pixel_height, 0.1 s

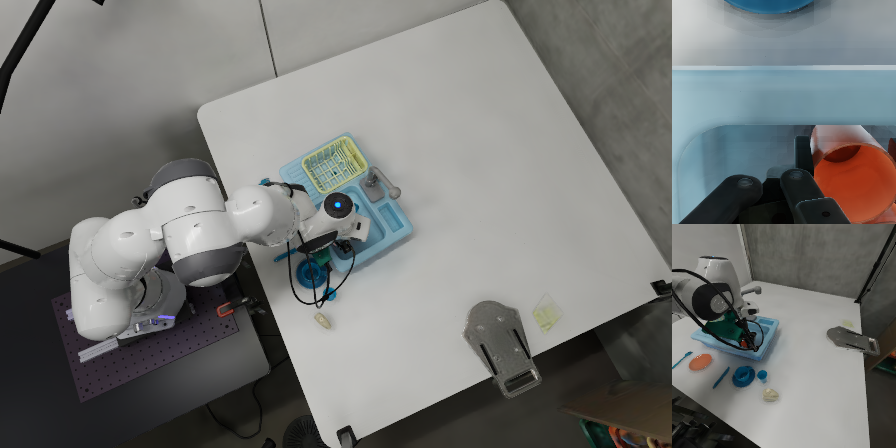R 1 1368 340, -2 100 1, -52 -2 85, 42. Camera 1449, 0 96 27, 100 0 0

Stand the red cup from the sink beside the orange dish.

R338240076500500498460
